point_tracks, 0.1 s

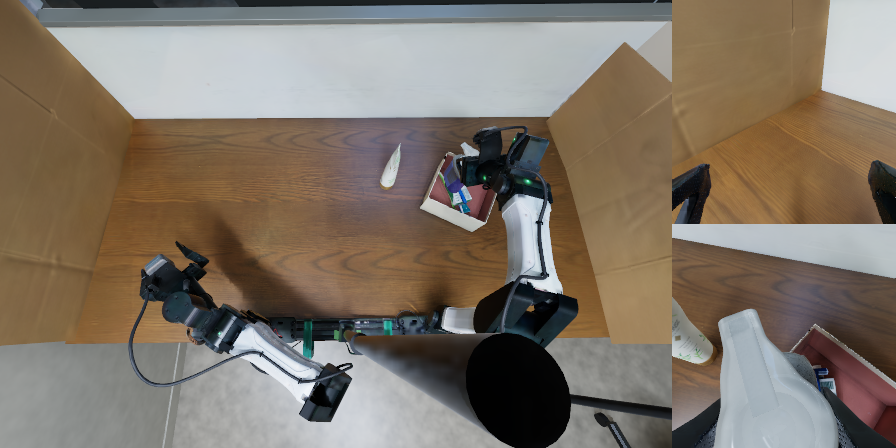R 352 -168 760, -13 -45 88, 98 -21 4, 42. L -413 84 674, -71 -64 31, 70 -67 24, 92. Camera 903, 0 -33 -95
0: (495.0, 174.9, 0.655)
1: (455.8, 163.9, 0.759)
2: (477.8, 159.4, 0.762)
10: (190.8, 294.9, 0.637)
11: (182.7, 243.0, 0.688)
12: (142.7, 275.8, 0.661)

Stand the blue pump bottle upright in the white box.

0: (484.5, 186.9, 0.699)
1: (450.3, 176.8, 0.805)
2: (464.9, 173.9, 0.809)
10: (190.8, 294.9, 0.637)
11: (182.7, 243.0, 0.688)
12: (142.8, 275.8, 0.661)
